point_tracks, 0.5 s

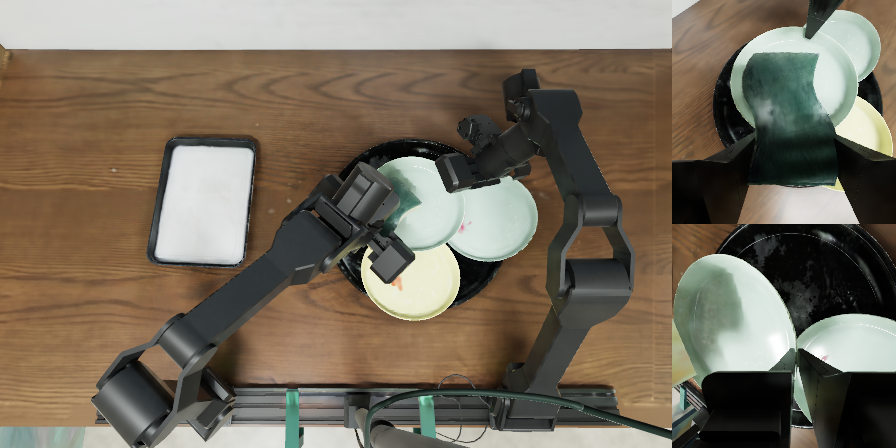R 225 -70 875, -41 35 84, 85 -18 49, 2. L 65 0 800, 41 -9 91, 67 70 -23, 56. Camera 910, 0 -32 -95
0: (505.3, 154.2, 0.774)
1: (454.6, 186.3, 0.869)
2: (463.3, 184.6, 0.880)
10: (346.9, 231.6, 0.691)
11: (390.5, 240.3, 0.791)
12: (359.1, 208.4, 0.809)

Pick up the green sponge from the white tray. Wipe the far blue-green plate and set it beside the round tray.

0: (528.6, 161.5, 0.770)
1: (475.0, 190.8, 0.868)
2: (483.0, 189.8, 0.877)
10: (344.3, 234.1, 0.690)
11: (387.7, 241.5, 0.790)
12: (357.7, 211.1, 0.807)
